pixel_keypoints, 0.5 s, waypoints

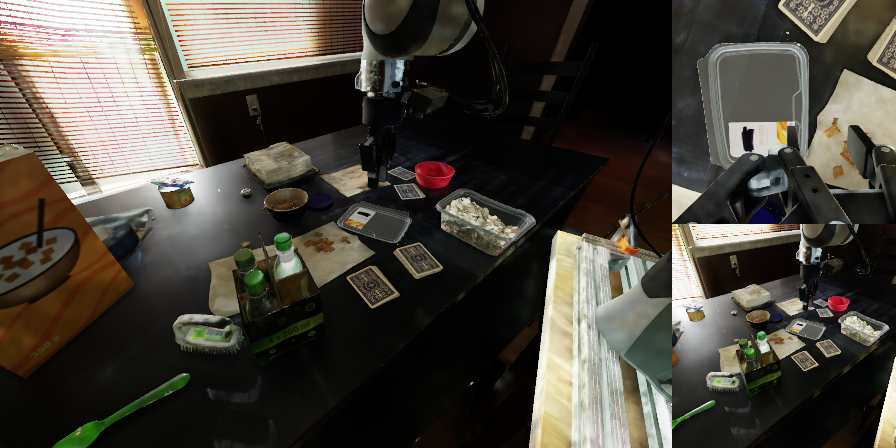R 90 -94 556, 3 86 51, -52 44 -73, 41. Camera 412, -4 -80 -60

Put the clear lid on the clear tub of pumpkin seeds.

R530435605534492608523514614
